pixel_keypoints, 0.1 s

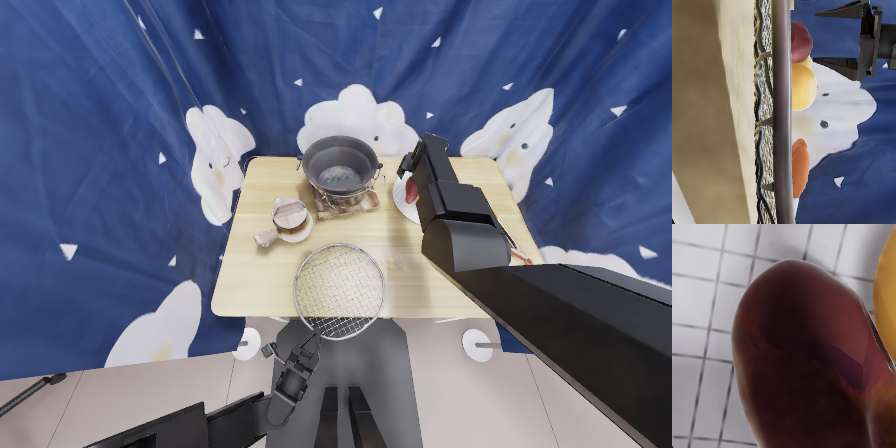R 260 -145 717, 6 33 94, 89 41 -20, 72. L -49 283 555, 45 -79 42, 0 -47 -88, 33. Base. Camera 638, 0 -48 -88

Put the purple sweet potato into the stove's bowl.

R586409529563432527591448521 L457737500480661493482662506 B500500500
